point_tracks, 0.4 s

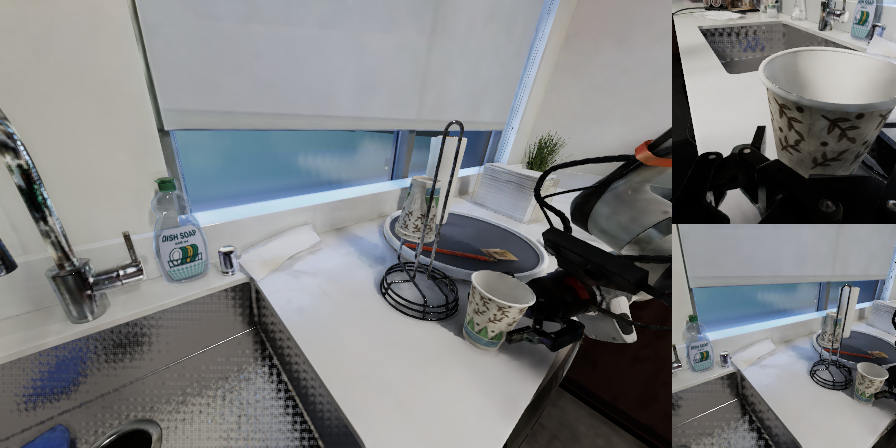R 254 158 416, -97 26 -6, -16 -41 90, 84. Camera 352, 5 -91 -41
0: (549.8, 297.4, 0.423)
1: (509.8, 342.5, 0.370)
2: (465.9, 296.0, 0.463)

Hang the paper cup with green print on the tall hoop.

0: (550.7, 295.9, 0.421)
1: (510.6, 341.1, 0.367)
2: (466.3, 294.7, 0.460)
